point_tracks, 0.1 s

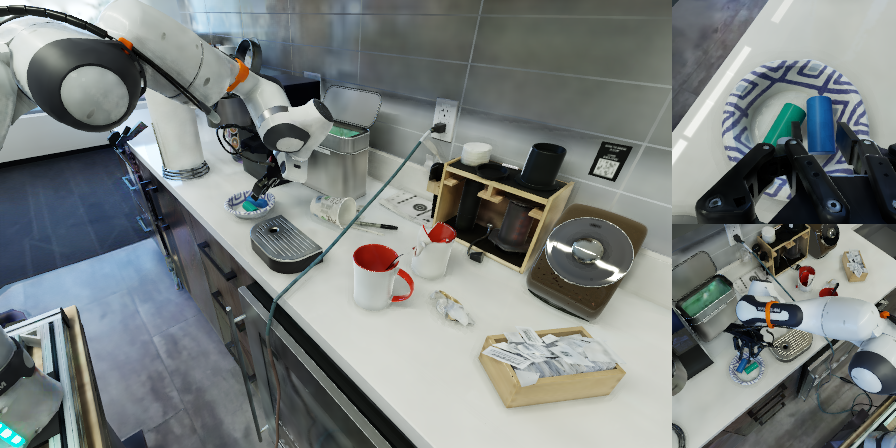R -230 -91 986, -59 52 62, 38 -49 78, 37. Camera 511, 1 -84 -54
0: (278.5, 168.6, 0.912)
1: (253.7, 197.8, 0.964)
2: (264.5, 189.8, 1.009)

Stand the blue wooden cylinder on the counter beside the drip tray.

0: (279.3, 167.5, 0.915)
1: (254.2, 196.0, 0.968)
2: (265.5, 188.0, 1.013)
